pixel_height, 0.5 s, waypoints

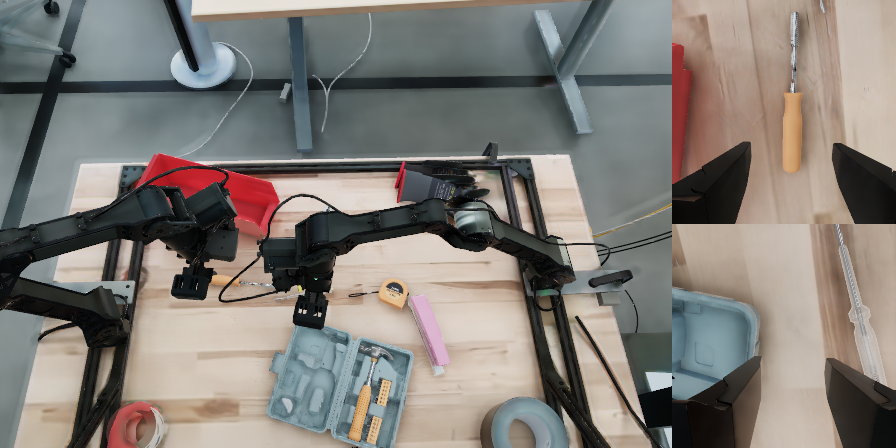R -32 1001 317, -9 96 -25, 14 26 96, 31. L -229 916 375, 19 98 6, -10 8 -99, 47. Camera 1052, 1 89 45, 100 -1 0

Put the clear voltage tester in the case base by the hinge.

R308283046500466514501 L214261137500500500501
